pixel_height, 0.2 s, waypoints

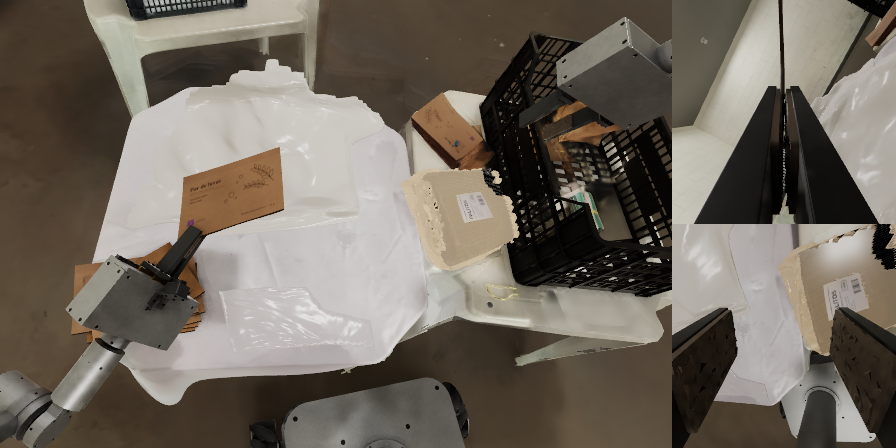R 395 380 403, -28 94 18, 95 30 -9, 47. L -122 532 234, 48 -20 85, 47 88 -6, 0. Camera 725, 16 88 45, 98 -18 0

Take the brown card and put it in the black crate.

R510120355499501510500 L213202231506519484499
